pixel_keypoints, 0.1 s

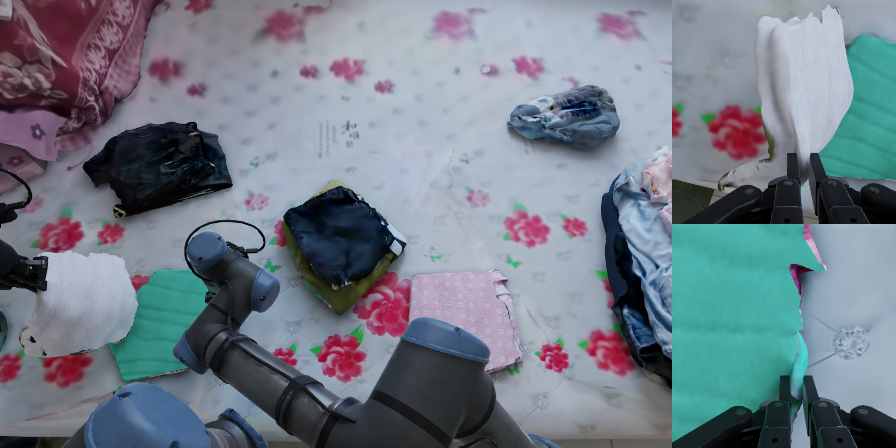R -254 219 1032, 0 55 83, 100 -4 2, 10. L -599 123 796, 0 48 88, 96 -23 12, 9. Camera 1062, 0 -48 -88

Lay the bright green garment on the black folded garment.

R393589484399618486407617486 L159556500210590499199593501
